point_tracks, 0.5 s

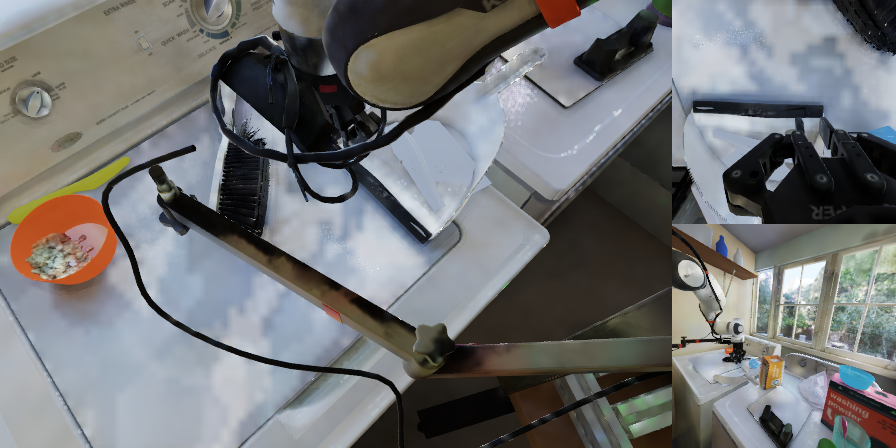R 11 -117 590, 12 39 91, -67 -64 36, 22. Camera 533, 0 -46 -89
0: (333.1, 76.7, 0.481)
1: (354.3, 147.3, 0.582)
2: (333.5, 129.8, 0.598)

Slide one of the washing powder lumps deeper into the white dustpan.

0: (350.5, 80.9, 0.494)
1: (368.5, 147.1, 0.598)
2: (347.7, 129.5, 0.612)
